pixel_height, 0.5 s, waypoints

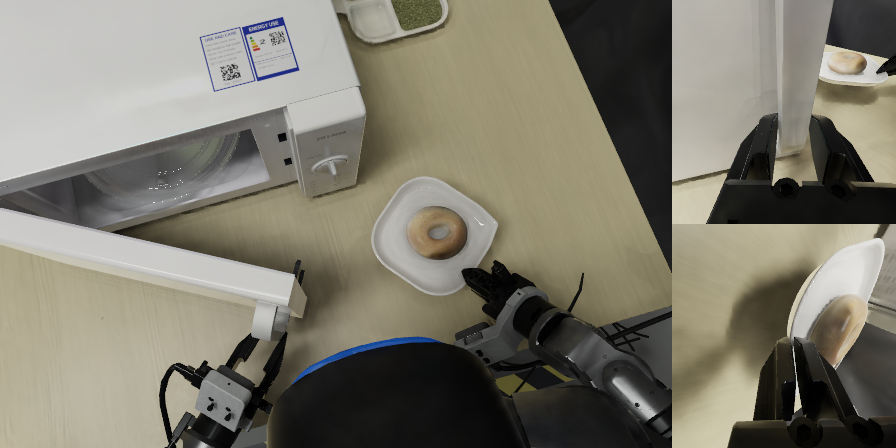R 177 644 94, -44 72 54, -58 -69 44, 3. L -77 600 15, 47 20 86, 88 0 -48, 23. Camera 708, 0 97 25, 100 0 0

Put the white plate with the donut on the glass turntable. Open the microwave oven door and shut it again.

R453276066500485500497 L260359109501504498477
